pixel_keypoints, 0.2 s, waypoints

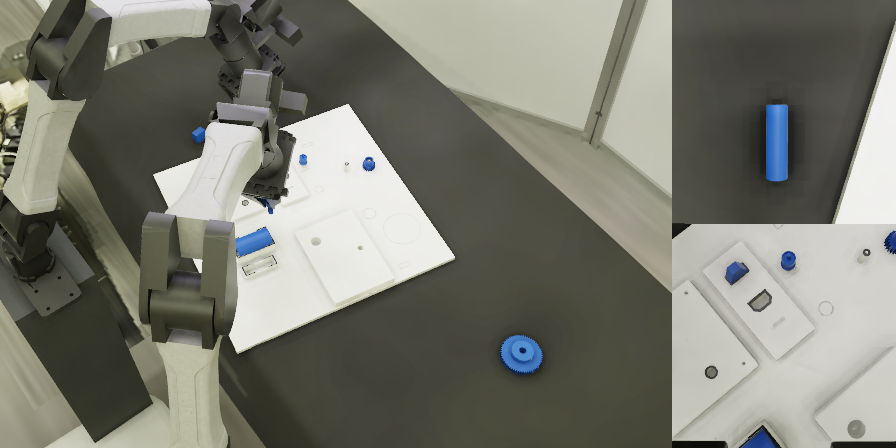R -103 -32 1230, 10 18 98, 97 19 -14, 9. L -160 -204 1439, 24 38 89, 68 59 -44, 25. Camera 1098, 0 -58 -81

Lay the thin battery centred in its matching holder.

R402420520409449517421451519 L389272501420335503407317501
